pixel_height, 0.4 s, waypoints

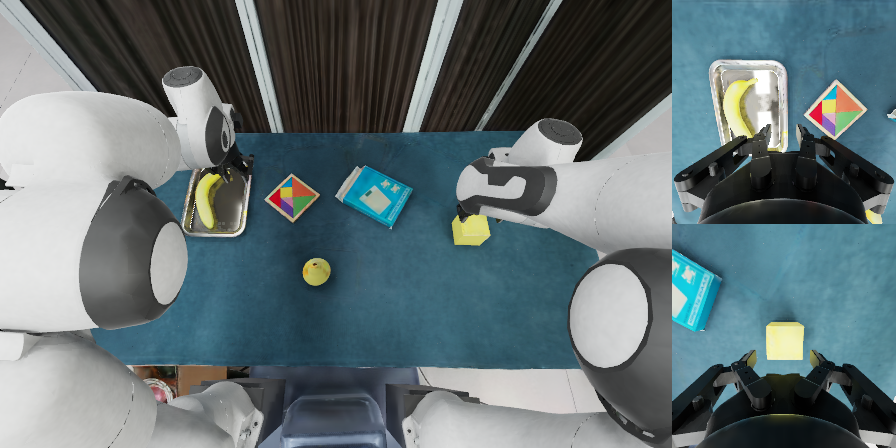R 362 755 355, -1 100 -2, 100 0 -1, 85. L -274 744 475, 0 100 0, 100 0 -1, 40. Camera 869, -1 91 41, 100 1 0

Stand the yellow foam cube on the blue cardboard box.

R481217108502500500499 L236177125500500500499
